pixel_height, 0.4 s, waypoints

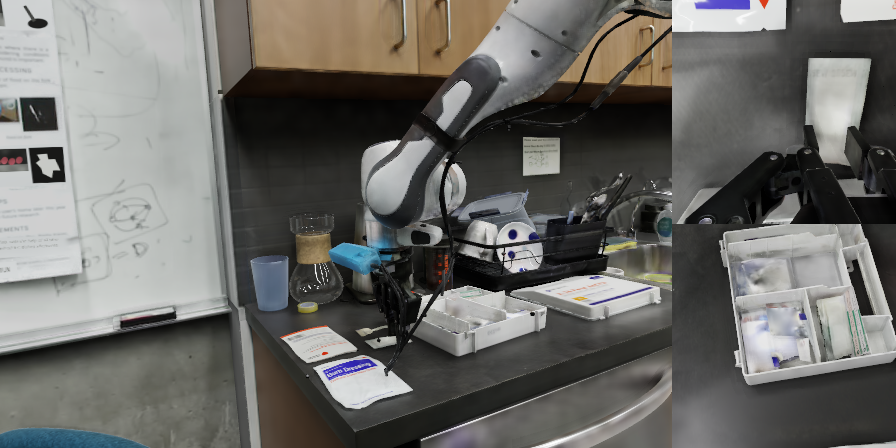R 95 301 754, 2 100 0, -38 1 92, 27. Camera 317, -1 12 99, 100 6 0

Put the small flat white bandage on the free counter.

R394333017499501502510
